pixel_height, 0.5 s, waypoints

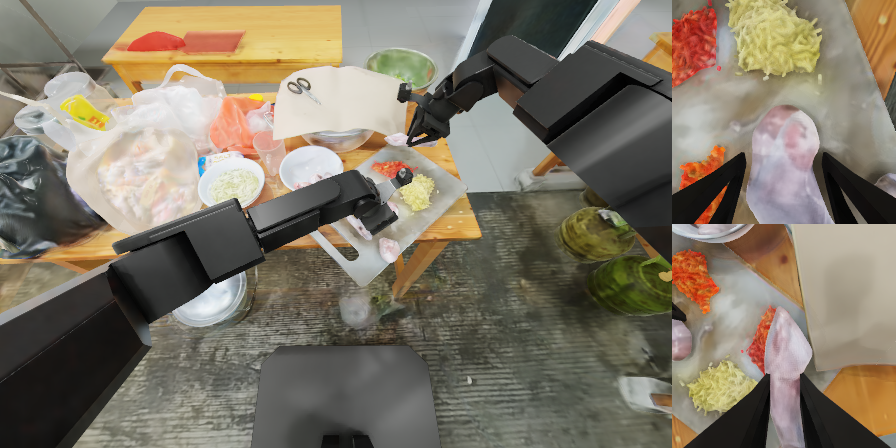R 183 441 496, -43 90 8, 17 -1 98, 23. L 103 519 331, 42 86 29, 46 8 -89, 66. Base. Camera 546, 0 87 50, 100 0 0

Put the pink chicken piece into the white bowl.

R411139105500500500491 L379203067496482504501 B500500500
